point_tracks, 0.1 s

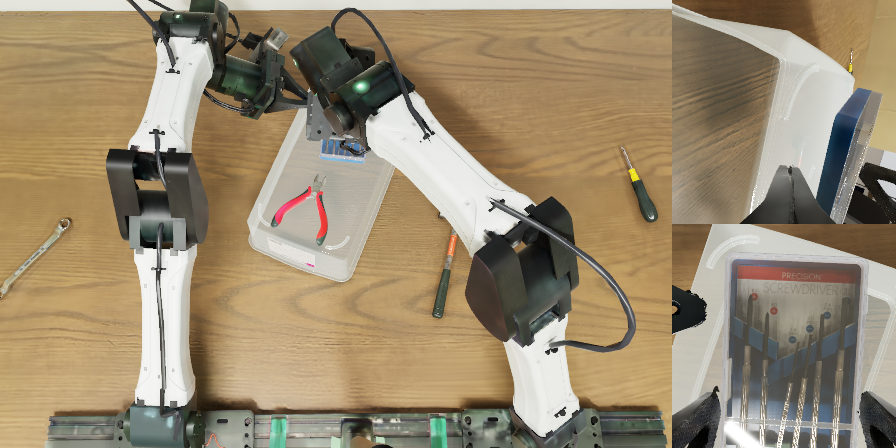R 16 -155 850, -3 -12 99, 100 5 4, 69. L -48 -197 897, 87 18 46, 49 -29 -82, 0. Camera 898, 0 -32 -95
0: (350.9, 115.4, 0.730)
1: (317.0, 119.6, 0.848)
2: (375.7, 123.0, 0.851)
10: (234.4, 77.7, 0.842)
11: (308.9, 97.6, 0.889)
12: (303.3, 103.5, 0.905)

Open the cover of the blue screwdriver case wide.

0: (346.2, 114.4, 0.743)
1: (318.9, 118.0, 0.862)
2: (374.3, 119.2, 0.861)
10: (234.0, 77.9, 0.843)
11: (308.2, 97.8, 0.891)
12: (302.5, 103.6, 0.907)
